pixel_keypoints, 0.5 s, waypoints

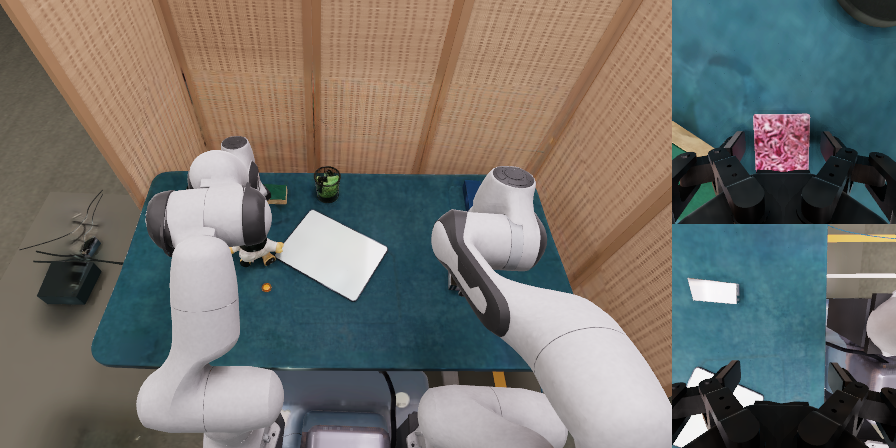R 292 122 952, -4 62 78, -5 78 -62, 85. L -285 -36 1381, -2 58 82, -79 49 -36, 74. Camera 1136, 3 -57 -82

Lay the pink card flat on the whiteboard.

L411450499410488505423479493
